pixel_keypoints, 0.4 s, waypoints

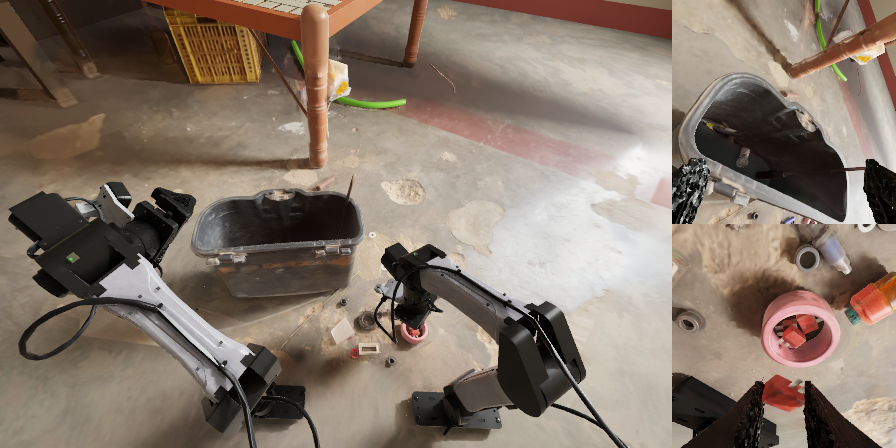R 204 252 764, 16 69 70, 65 -61 45, 26. L -294 -11 547, 12 -37 92, 64 -68 -36, 94. Camera 850, 1 -62 -78

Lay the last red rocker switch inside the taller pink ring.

R579607571575648567580637555 L294533499357458499330521500
